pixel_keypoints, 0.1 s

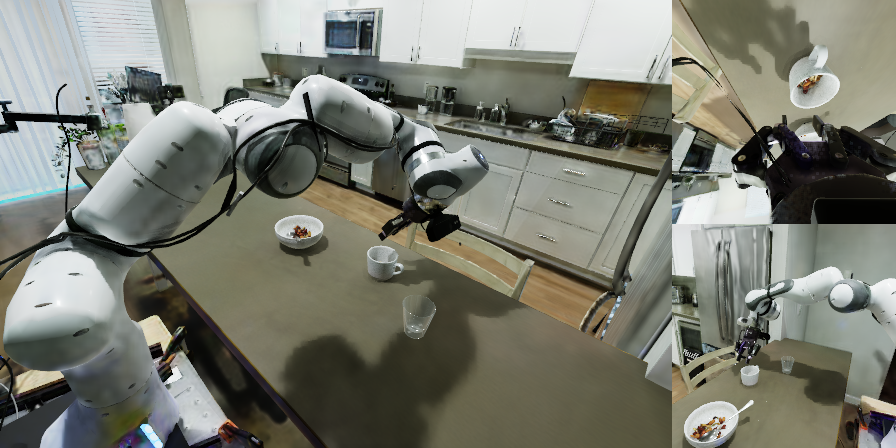R 154 29 968, -47 52 71, -71 25 -66, 49. Camera 617, 2 -87 -49

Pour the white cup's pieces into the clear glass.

R578495514561522516545533511
